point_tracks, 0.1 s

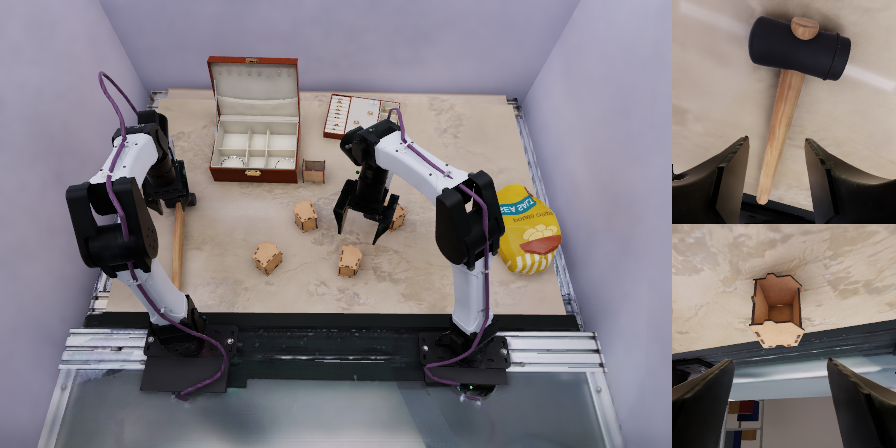R 52 19 955, -11 66 74, 95 30 -13, 75. L -399 -43 1011, -19 35 92, 94 -19 27, 45. Camera 960, 2 -47 -88
0: (367.1, 195.2, 0.866)
1: (339.0, 226.2, 0.961)
2: (378.6, 238.7, 0.949)
10: (162.0, 184.6, 0.901)
11: (185.3, 204.0, 1.020)
12: (156.9, 208.7, 1.002)

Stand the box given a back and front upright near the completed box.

0: (365.5, 198.2, 0.868)
1: (338.0, 230.4, 0.962)
2: (377.8, 242.6, 0.948)
10: (162.3, 185.6, 0.903)
11: (185.5, 205.3, 1.021)
12: (157.0, 210.0, 1.003)
